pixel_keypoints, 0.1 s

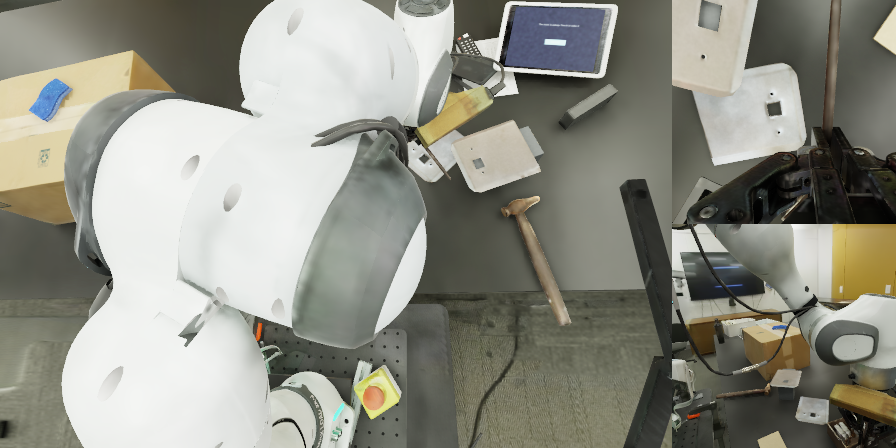R 183 -190 807, 19 31 93, -84 54 -1, 10. Camera 954, -20 -28 -94

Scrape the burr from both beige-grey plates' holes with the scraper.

R571335492583383484574389489
